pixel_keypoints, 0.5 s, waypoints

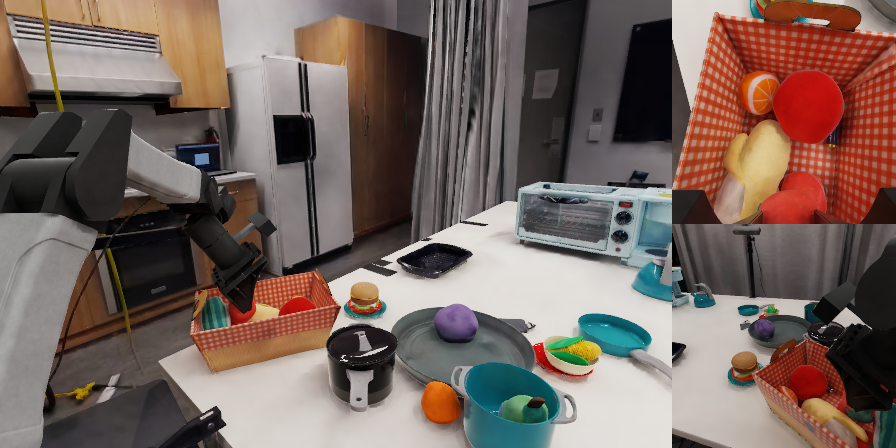R -185 163 698, 50 75 42, 44 20 -87, 36. Camera 423, -4 -96 -26

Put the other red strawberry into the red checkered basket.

R367559499403610512412633489
